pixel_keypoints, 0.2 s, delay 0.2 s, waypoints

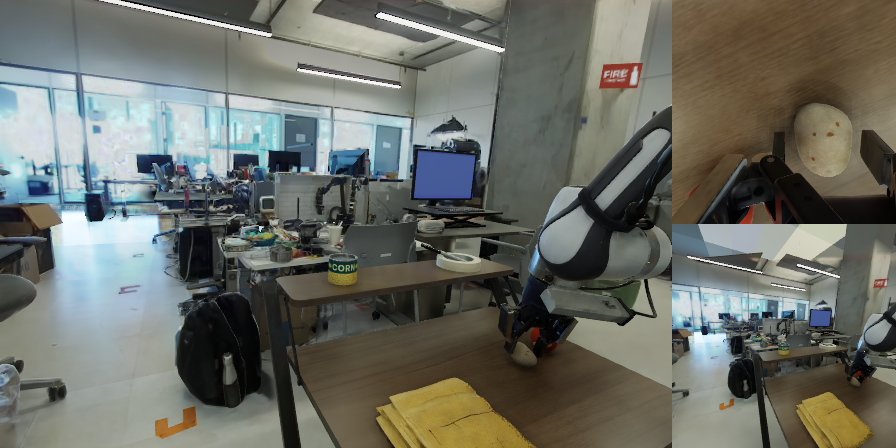R 386 260 673, -14 94 32, -99 -13 -5, 59. Camera 385, 4 -98 -18

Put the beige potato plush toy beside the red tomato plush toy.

R719567462724652465672642462
